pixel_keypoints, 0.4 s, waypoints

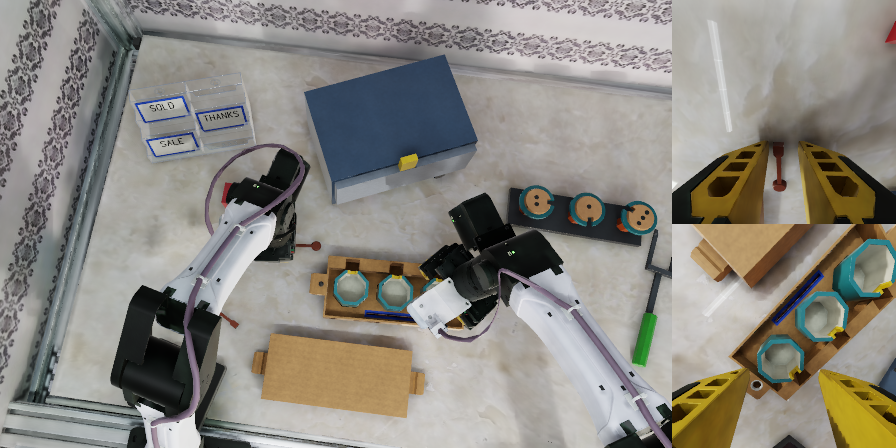R 177 111 861, -24 30 92, -62 -78 10, 66. L -100 32 955, 0 24 97, 1 -97 24, 26. Camera 946, 0 -24 -97

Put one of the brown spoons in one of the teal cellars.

R645581497625633498594574498 L439505502447513501446546502
